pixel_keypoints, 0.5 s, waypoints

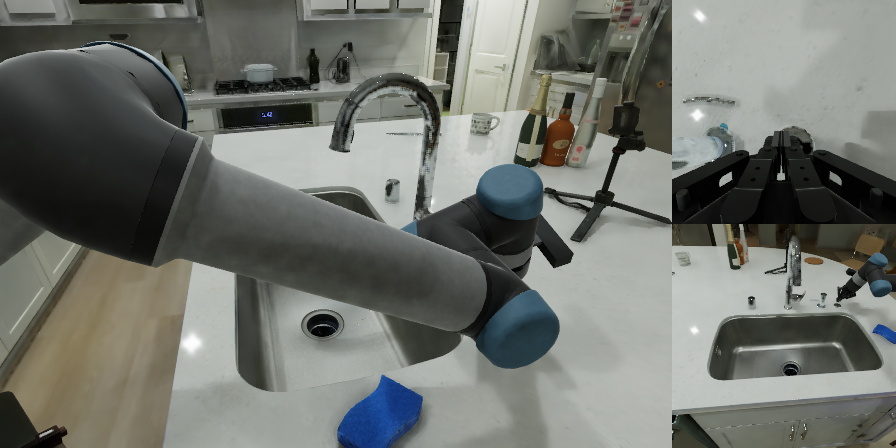R 299 130 665, 29 60 74, 21 72 -66, 1. Camera 487, -2 -87 -49

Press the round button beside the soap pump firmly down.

R665560509659605505663616511
